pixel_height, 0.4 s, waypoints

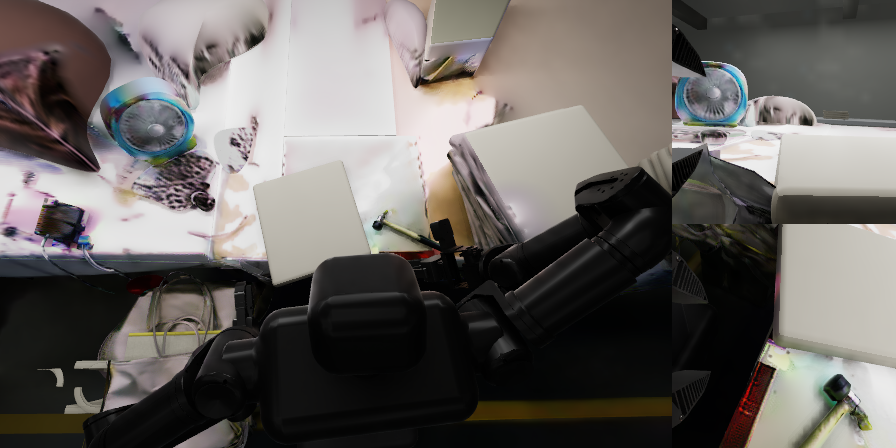R 197 970 225, -58 80 16, 77 48 43, 55. L -269 985 178, -15 0 99, 0 100 0, 59. Camera 1080, 0 94 35, 100 0 0

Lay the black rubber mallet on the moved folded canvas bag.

R403240094519460471501 L244286096500500500501
